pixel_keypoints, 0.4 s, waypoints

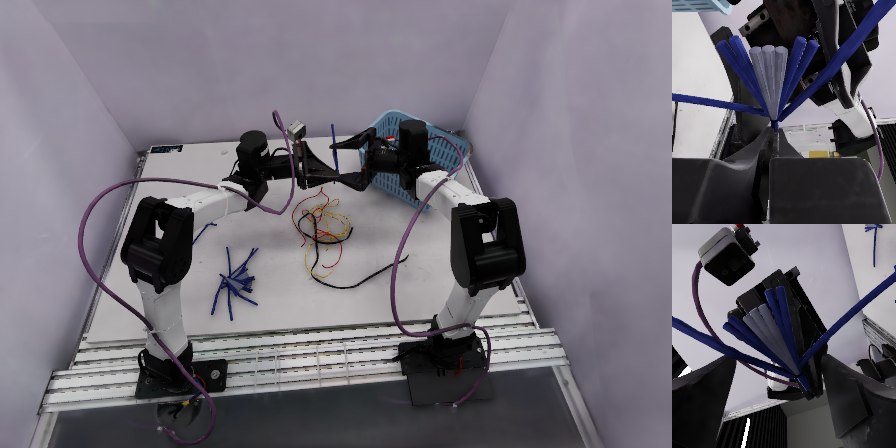R 1 -149 821, -93 -16 34, 5 85 53, 74. L -5 -119 817, 99 -13 9, 3 -42 -91, 3. Camera 864, -1 -57 -82

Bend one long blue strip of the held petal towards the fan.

R548415527499379516500425523 L448434500497422505498427497
